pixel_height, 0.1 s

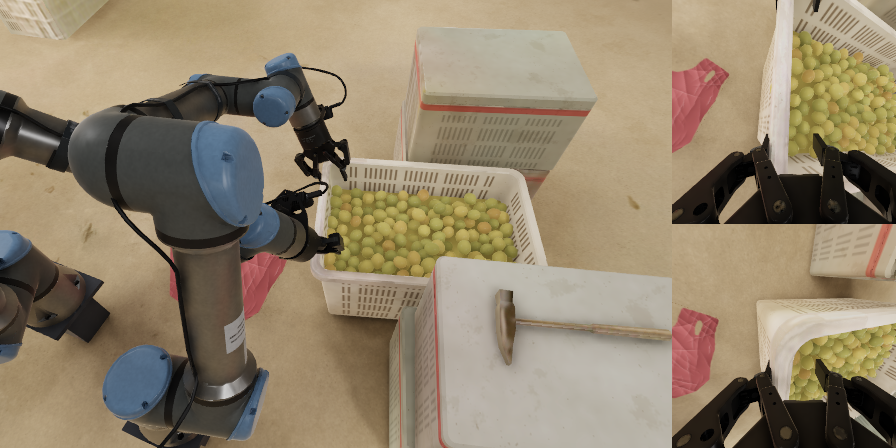R -4 789 693, 37 88 -30, 92 -39 0, 57. L -22 783 471, 37 86 35, 92 -40 0, 57. Camera 1073, 0 82 57, 100 0 0

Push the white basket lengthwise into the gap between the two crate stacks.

R338179290500500498499 L329252296500500498499
